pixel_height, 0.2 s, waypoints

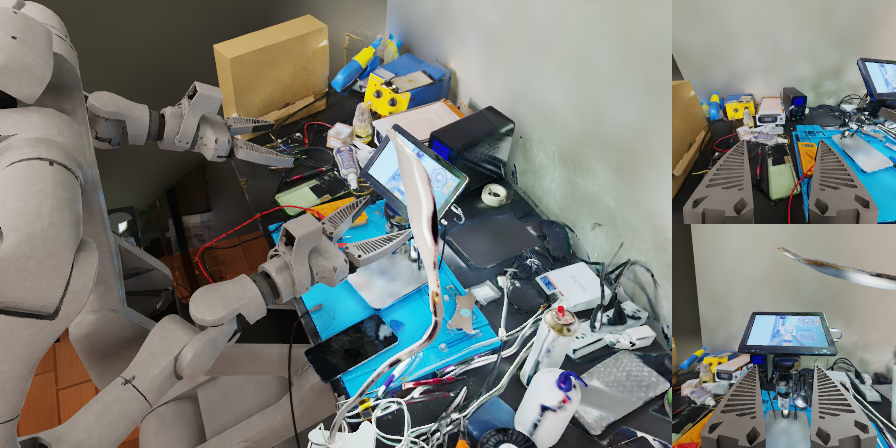R 84 729 746, 78 1 62, 62 1 -78, 93. L -116 749 986, 86 40 32, 35 -1 -94, 119. Camera 920, 0 70 71, 100 0 0

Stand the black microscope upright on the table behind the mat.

R389216189500500500501
